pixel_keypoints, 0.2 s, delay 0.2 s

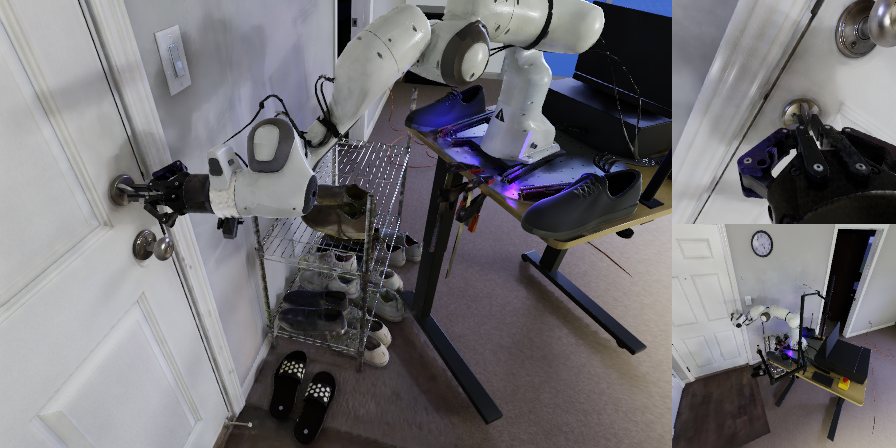R -382 -60 739, -99 -3 15, -8 94 -34, 15. Camera 570, 0 -78 -62

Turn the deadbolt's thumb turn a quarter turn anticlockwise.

R360455499302442486303464511
